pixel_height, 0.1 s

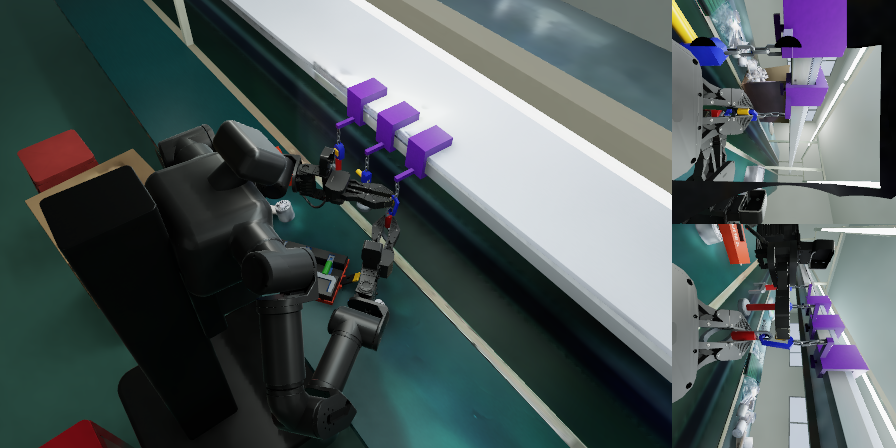R 141 1071 931, 25 1 97, 97 0 -25, 18. L 138 990 943, 94 0 -33, -33 1 -94, 14. Camera 1292, 0 76 65, 100 1 0

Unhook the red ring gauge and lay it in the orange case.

R387220221500500500482 L389199301500500500495
